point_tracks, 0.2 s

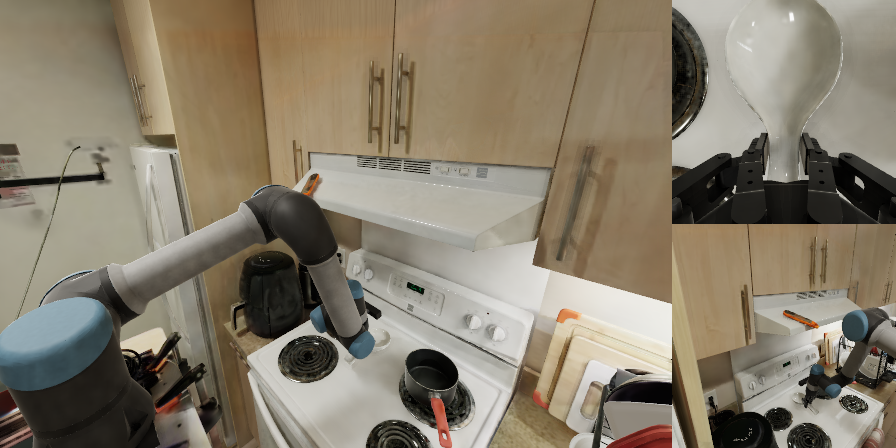R 101 466 1023, 18 88 44, 64 24 -73, 28. Camera 836, -2 -95 -33
0: (358.3, 324.6, 0.970)
1: (358.3, 343.6, 1.041)
2: (367.4, 351.0, 1.006)

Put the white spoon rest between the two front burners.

0: (358.8, 323.4, 0.968)
1: (361.4, 344.6, 1.029)
2: (365.2, 347.6, 1.014)
